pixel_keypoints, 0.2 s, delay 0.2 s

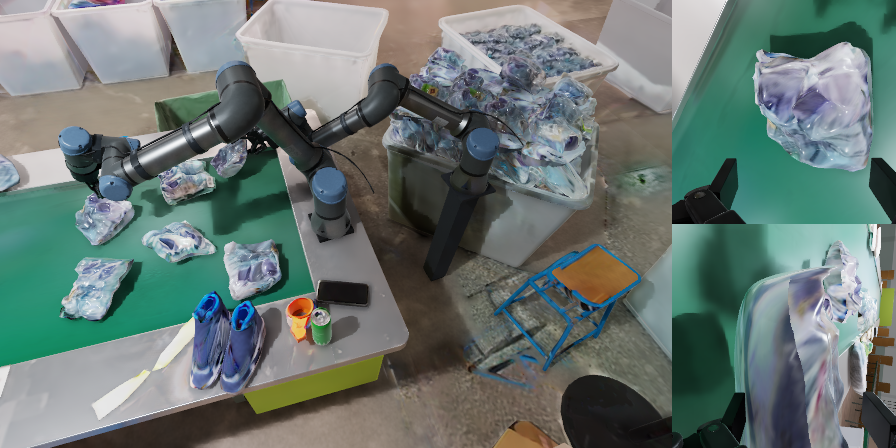R -410 -313 1568, -85 51 14, -40 -46 -79, 78. L -828 -124 1268, -41 33 85, 72 69 8, 87. Camera 1112, 0 -63 -77

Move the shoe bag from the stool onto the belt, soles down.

R429363500415400508398377503 L251421500269464500243427500
